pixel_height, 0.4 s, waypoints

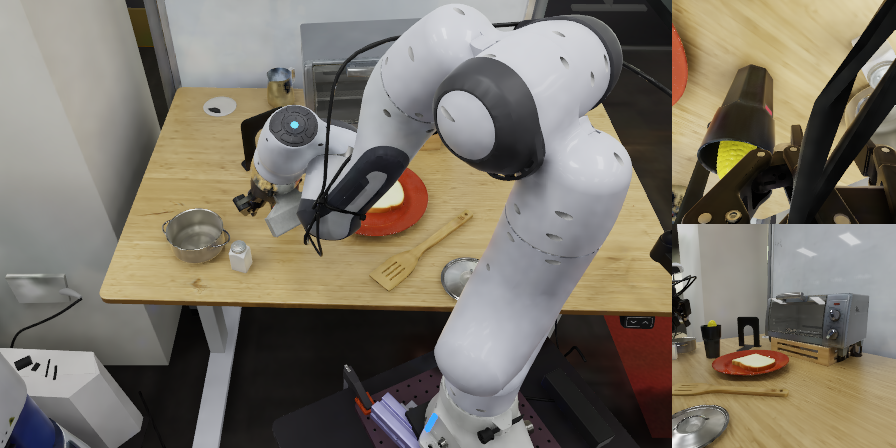R -144 824 813, -24 89 39, -81 3 -58, 42. Camera 969, 0 73 68, 100 0 0

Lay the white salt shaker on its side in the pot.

R257229120503448509499
